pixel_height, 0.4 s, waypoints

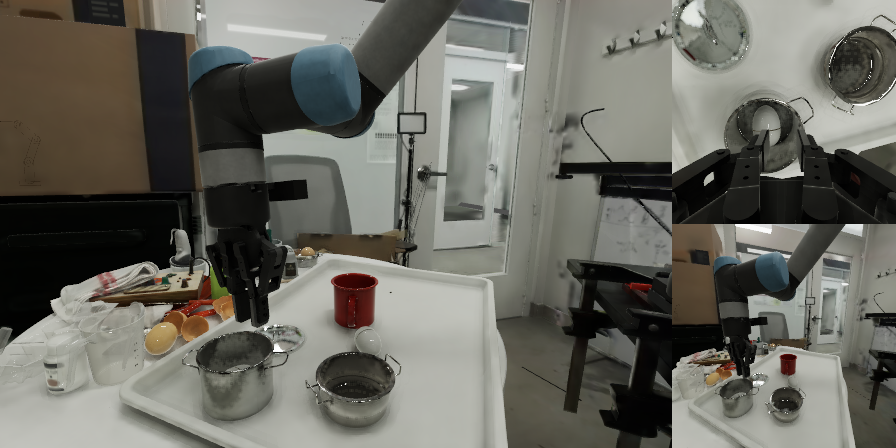R -108 179 389, 9 99 -7, 79 -11 -60, 26. Camera 309, 0 18 98, 100 0 0

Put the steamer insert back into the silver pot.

R329339081494504494499
